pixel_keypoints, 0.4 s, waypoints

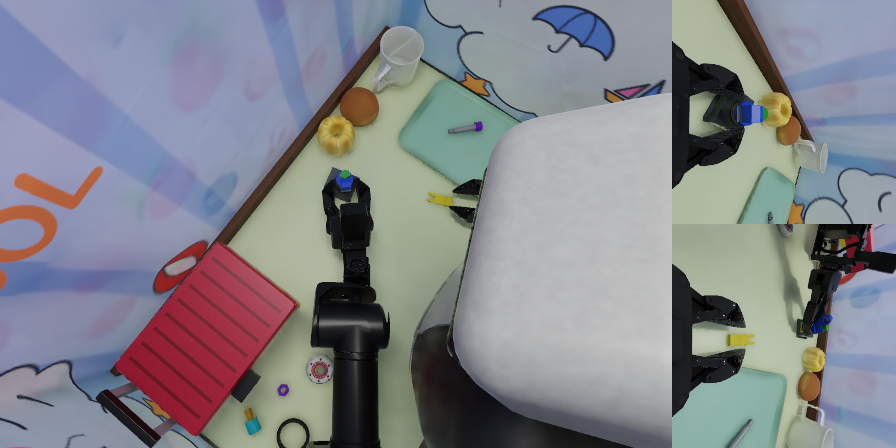R 266 -54 856, -79 -12 61, 29 -94 20, 34. L 20 -93 865, -7 -78 62, 100 -7 2, 45. Camera 871, 0 -21 -98

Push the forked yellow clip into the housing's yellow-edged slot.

R669475541612483538617454536 L513502502520438502497441502
